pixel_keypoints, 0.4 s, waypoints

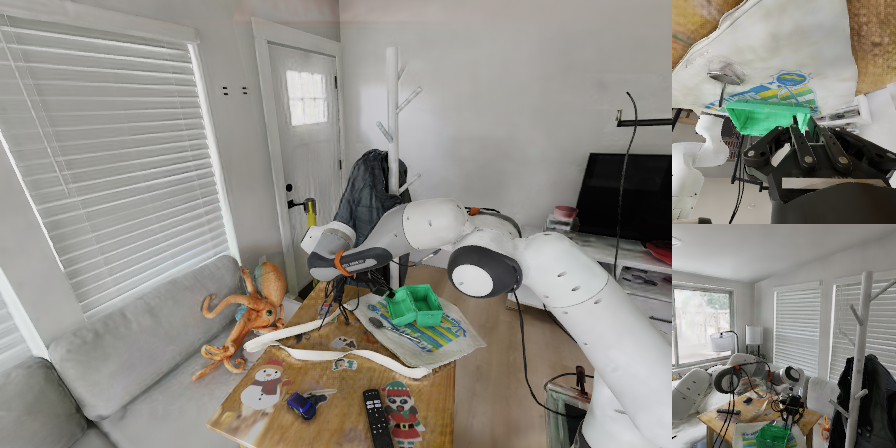R 181 230 962, 80 57 20, -2 -30 95, 24. Camera 619, -6 -93 -36

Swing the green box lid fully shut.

R527574505556609502552597511
